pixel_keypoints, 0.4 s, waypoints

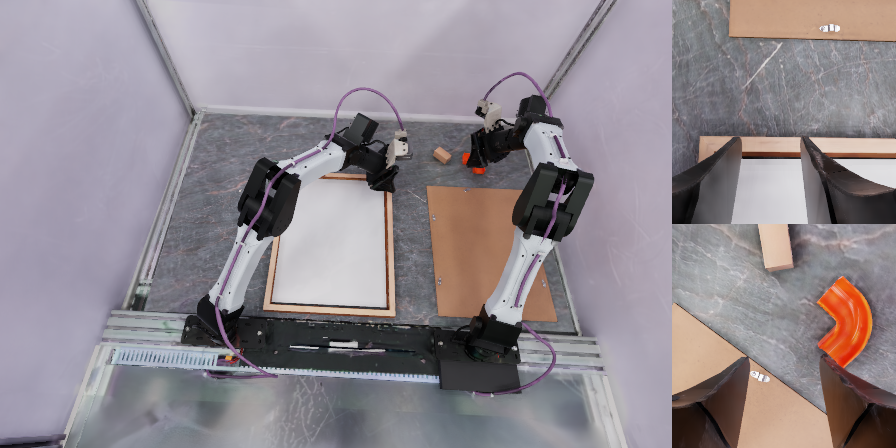R 413 -194 1044, -41 -6 91, 83 -44 35, 52. L 162 -119 1007, 83 29 48, -2 87 -50, 42. Camera 910, 1 -48 -88

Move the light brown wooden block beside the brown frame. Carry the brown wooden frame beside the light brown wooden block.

R657377523614387513631369515 L513397525548430518548408514
